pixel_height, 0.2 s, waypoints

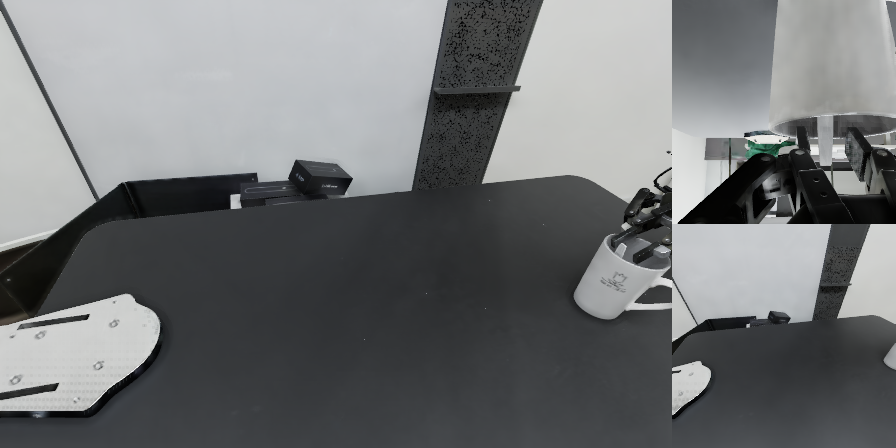R 455 326 375, -80 56 -21, 25 0 -97, 33. Camera 463, 1 61 79, 100 -2 0

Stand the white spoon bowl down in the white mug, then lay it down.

R642232168501501494528
